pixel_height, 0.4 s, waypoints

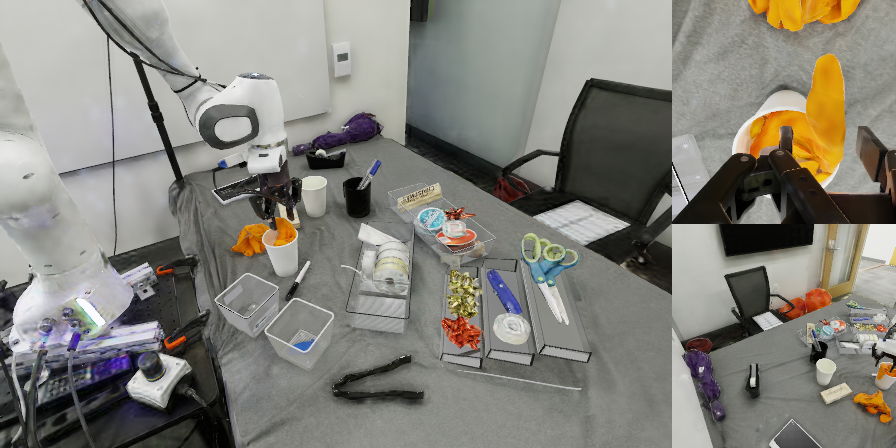R -170 499 747, -1 100 -1, 72 1 70, 52. Camera 628, -4 57 82, 100 7 0

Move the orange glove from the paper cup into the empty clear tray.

R283222126501499499500
